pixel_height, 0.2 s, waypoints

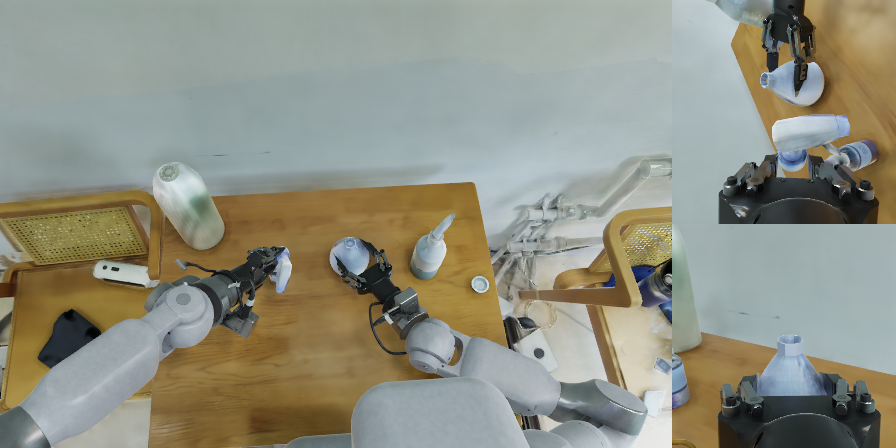R 27 1130 447, -54 27 80, 83 -1 56, 68. L -119 1032 393, 43 67 60, -38 74 -55, 31. Camera 1198, 0 91 41, 100 0 0

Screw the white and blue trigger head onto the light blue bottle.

R349248068501500501460 L318239163477434443469
